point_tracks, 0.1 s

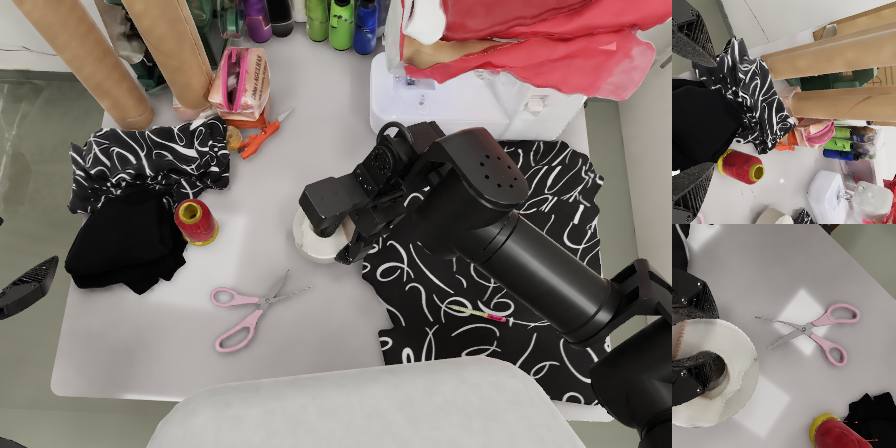R -5 35 781, -38 47 80, -51 -82 25, 32. L -400 16 656, 44 -52 73, 85 51 -15, 92. Camera 822, 0 -28 -96
0: (365.3, 208.2, 0.686)
1: (341.6, 259.8, 0.775)
2: (324.8, 232.2, 0.788)
10: (-57.8, 292.0, 0.568)
11: (67.2, 257.5, 0.647)
12: (3.0, 214.4, 0.664)

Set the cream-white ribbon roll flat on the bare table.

0: (364.0, 208.6, 0.686)
1: (335.3, 251.7, 0.779)
2: (328.8, 241.2, 0.784)
